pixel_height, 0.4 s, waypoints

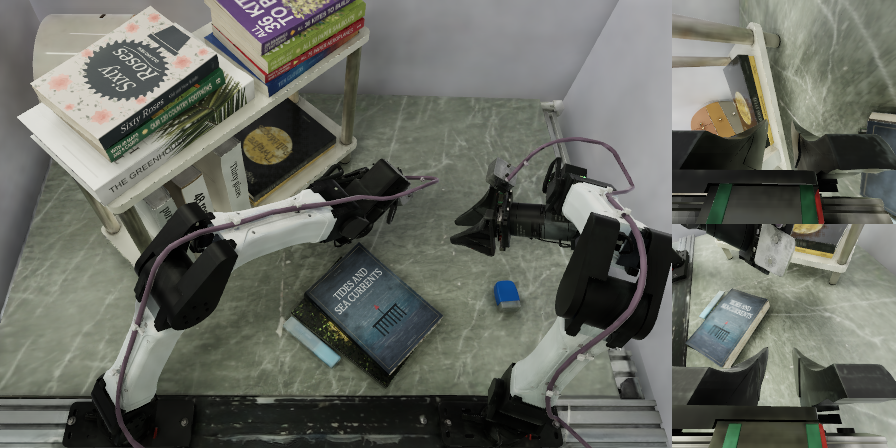R 256 842 501, -90 34 27, 32 10 94, 36. L 17 849 572, -4 65 76, 36 72 -60, 33. Camera 957, 3 86 52, 100 -4 0

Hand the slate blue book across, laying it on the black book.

R453237099468498498471 L335220108496515495489
